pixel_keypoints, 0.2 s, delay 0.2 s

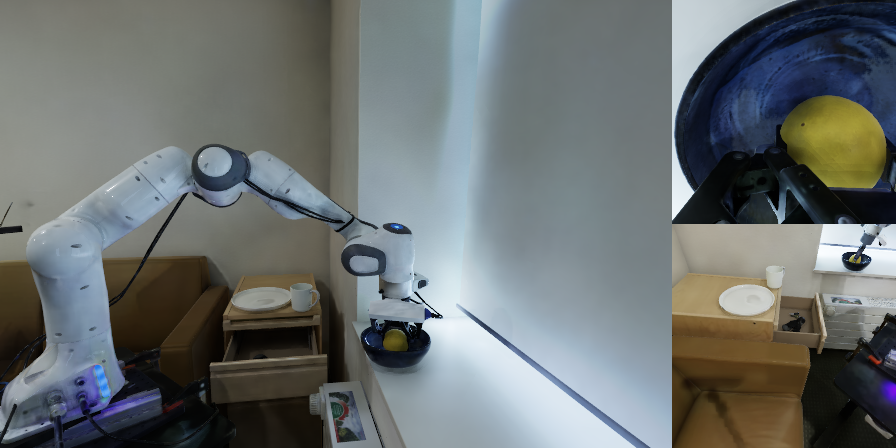R 165 332 919, 5 94 33, -95 -5 29, 62. Camera 737, 0 -99 -14

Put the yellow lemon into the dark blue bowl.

R561626498569683503554680490
